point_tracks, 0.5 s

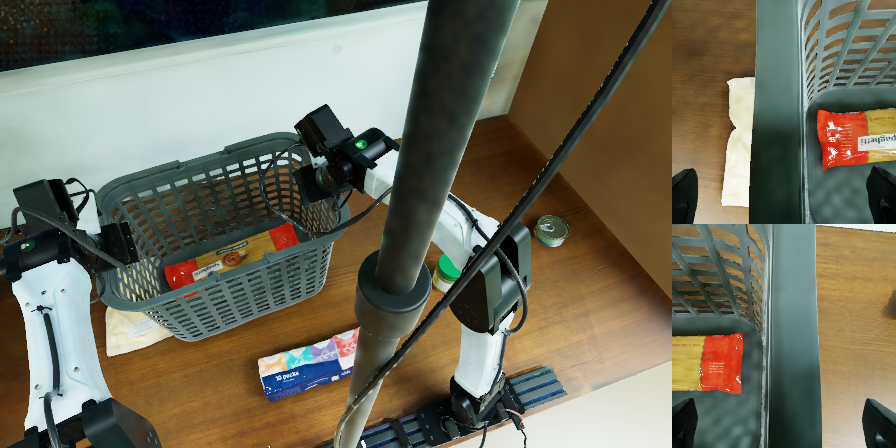R -25 -80 845, -23 4 97, 92 -32 23, 85. L -406 50 744, -24 4 97, 92 -31 24, 85. Camera 886, 0 -60 -80
0: (337.1, 174.7, 0.728)
1: (298.5, 191.9, 0.833)
2: (347.3, 176.1, 0.857)
10: (80.4, 255.2, 0.627)
11: (134.8, 243.3, 0.756)
12: (71.8, 262.8, 0.731)

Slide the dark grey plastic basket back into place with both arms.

0: (337.1, 174.7, 0.728)
1: (299.8, 191.4, 0.834)
2: (346.0, 176.6, 0.856)
10: (81.1, 254.8, 0.630)
11: (133.5, 244.0, 0.758)
12: (74.3, 262.4, 0.734)
